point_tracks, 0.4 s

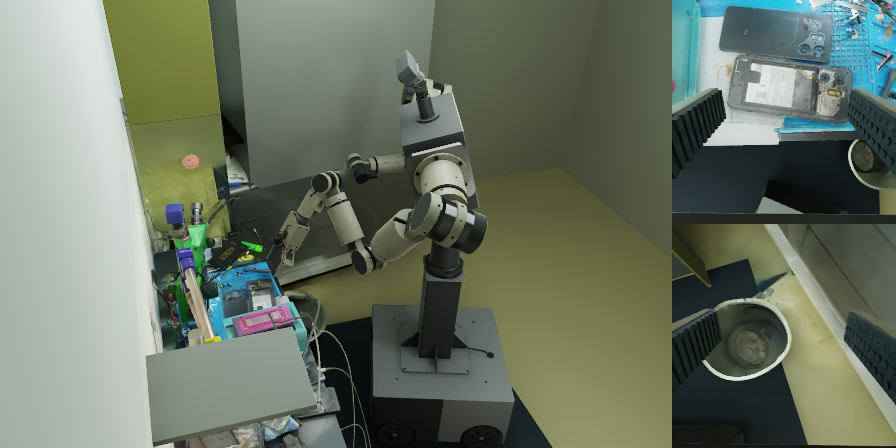R -112 -49 2549, -59 65 48, 5 -56 83, 76. L -191 133 1835, -48 80 35, -32 -54 78, 76. Base. Camera 1257, 0 -83 -56
0: (326.0, 193.0, 2.492)
1: (308.4, 218.6, 2.509)
2: (310.4, 206.3, 2.588)
10: (290.9, 236.6, 1.793)
11: (269.0, 258.9, 1.873)
12: (276.7, 277.7, 1.798)
base: (0.000, 0.000, 0.000)

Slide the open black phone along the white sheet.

10: (286.2, 241.1, 1.797)
11: (265.6, 263.1, 1.880)
12: (272.1, 282.0, 1.804)
